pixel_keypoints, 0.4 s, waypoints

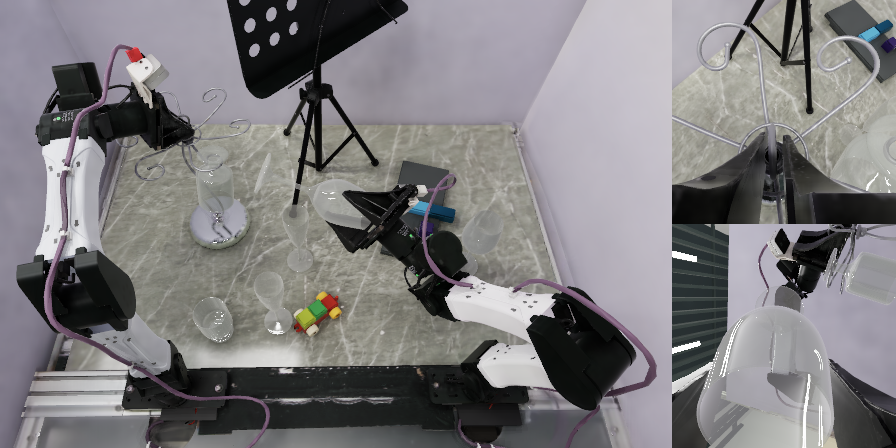R 11 -33 759, -72 -70 0, -40 42 82, 76. L -284 -186 835, 72 -31 62, 65 62 -44, 15. Camera 966, 2 -52 -85

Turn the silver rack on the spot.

R556543501515456513498486491 L285365484353350489347340480
